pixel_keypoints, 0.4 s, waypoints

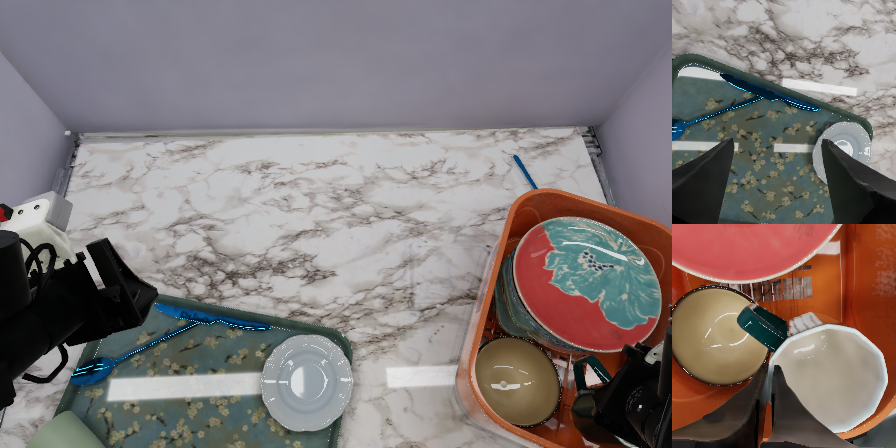R 335 210 542, 25 -8 96, 89 42 -19, 4. L -265 88 540, 8 -30 95, 95 -27 -17, 70. Camera 772, 0 -45 -89

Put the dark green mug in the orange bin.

R800837537758751526773764527 L220690500320591499255618501
